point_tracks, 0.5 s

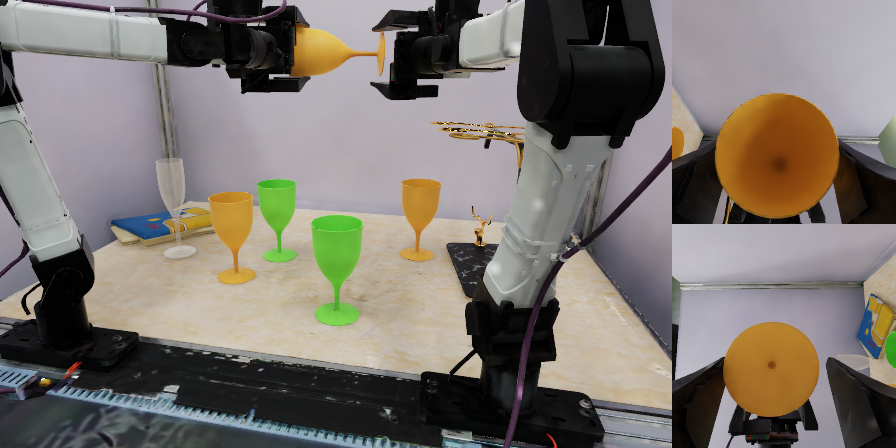R 82 -301 816, -33 -30 89, 0 95 32, 85. L -65 -308 811, 22 -31 92, 0 -95 -32, 82. Camera 403, 0 -94 -33
0: (413.8, 54.6, 0.708)
1: (382.2, 25.4, 0.799)
2: (380.6, 87.4, 0.832)
10: (277.1, 49.5, 0.700)
11: (299.1, 21.6, 0.795)
12: (300.5, 82.3, 0.827)

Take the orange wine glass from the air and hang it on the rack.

0: (413.9, 52.2, 0.706)
1: (382.2, 30.0, 0.800)
2: (380.8, 76.1, 0.826)
10: (276.1, 49.7, 0.700)
11: (299.0, 25.2, 0.796)
12: (300.1, 79.3, 0.825)
